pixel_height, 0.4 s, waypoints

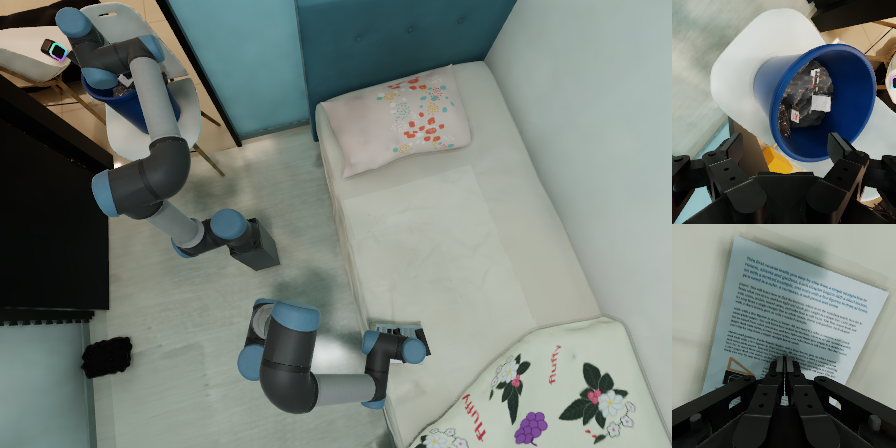R 245 1367 -101, 1 100 0, 26 0 -97, 1. L -773 966 848, -23 93 30, -81 -35 47, 82. Camera 1401, 0 96 27, 100 0 0

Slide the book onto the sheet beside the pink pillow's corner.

R398339030500500500499 L117068435500500500501
